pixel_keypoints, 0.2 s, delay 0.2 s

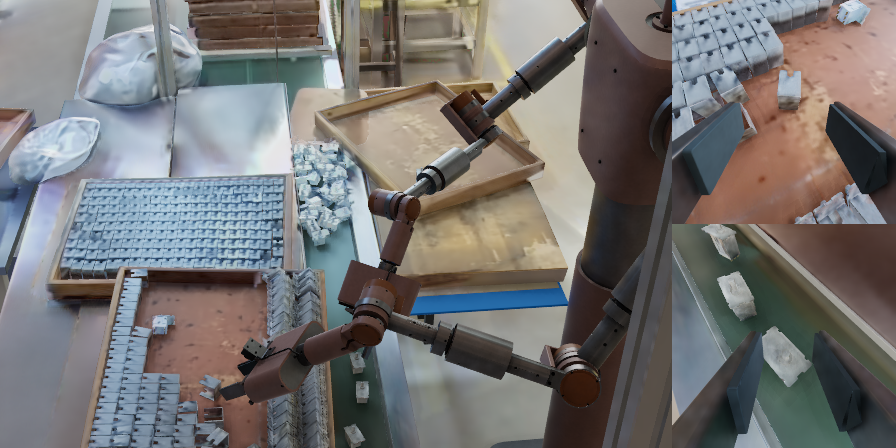R 41 239 1852, -35 93 -13, -88 -28 39, 32. L -164 260 1611, -72 35 59, 38 -51 77, 56. Camera 1312, 0 -81 -59

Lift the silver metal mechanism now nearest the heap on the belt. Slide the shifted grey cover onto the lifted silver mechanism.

R543599500532692501510680499 L436713509398721506382751518
